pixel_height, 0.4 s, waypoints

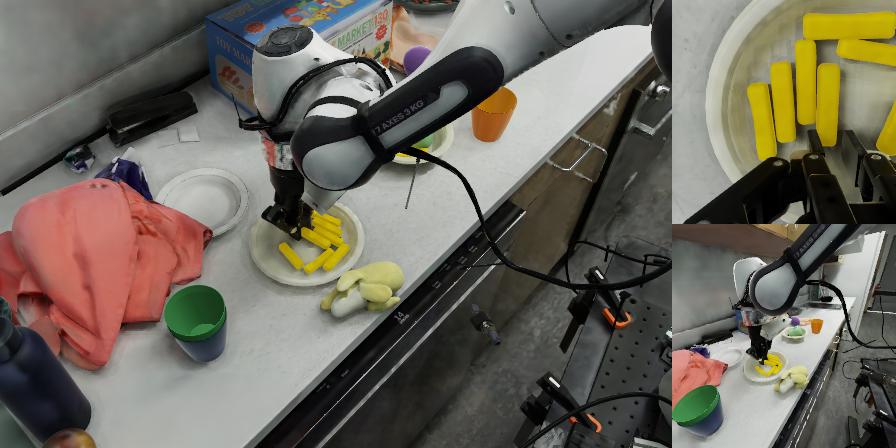R -67 786 654, 0 100 -1, -59 0 -80, 20. Camera 802, -1 77 64, 100 1 0

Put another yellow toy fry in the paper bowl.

R302228015501500501501
